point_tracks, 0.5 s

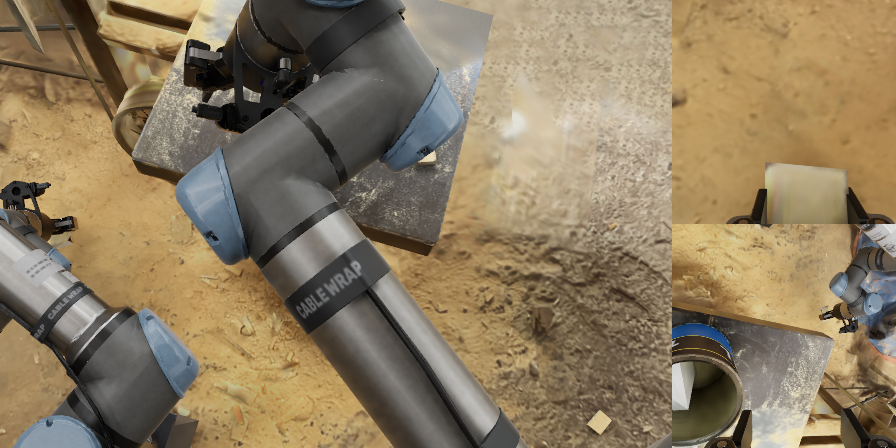R -114 -143 746, -37 15 92, -93 -13 -35, 63. L -636 12 1518, 2 2 100, 98 -22 -2, 52. Camera 1586, 4 -25 -97
0: (263.7, 56.7, 0.636)
1: (270.5, 104.7, 0.760)
2: (198.9, 90.5, 0.731)
10: (35.3, 228.6, 1.398)
11: (75.5, 225.7, 1.518)
12: (45.1, 232.6, 1.519)

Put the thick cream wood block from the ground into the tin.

0: (263.7, 57.0, 0.636)
1: (270.1, 104.7, 0.760)
2: (199.2, 90.7, 0.732)
10: (-11.3, 189.9, 1.255)
11: (35.6, 191.8, 1.370)
12: (23.6, 199.8, 1.375)
